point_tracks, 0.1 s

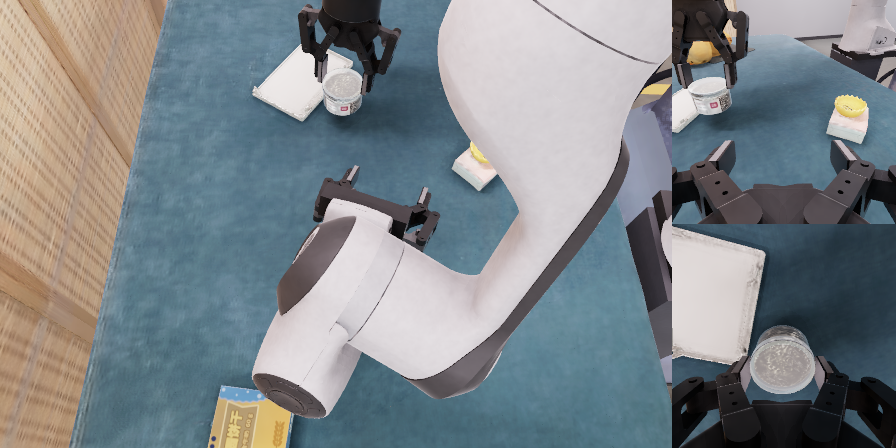R 11 -210 771, -7 61 79, 94 31 -16, 57. L 68 -51 693, 33 -60 73, 94 31 -17, 85. Camera 665, 0 -46 -89
0: (352.0, -1.5, 0.677)
1: (319.1, 70.3, 0.777)
2: (369.2, 84.7, 0.765)
10: (361.3, 243.1, 0.606)
11: (428.1, 197.0, 0.684)
12: (350.7, 172.6, 0.702)

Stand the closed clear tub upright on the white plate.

0: (334.5, -13.7, 0.686)
1: (317.4, 62.8, 0.783)
2: (341.0, 69.4, 0.777)
10: (361.0, 242.6, 0.603)
11: (427.8, 195.8, 0.681)
12: (349.9, 171.5, 0.698)
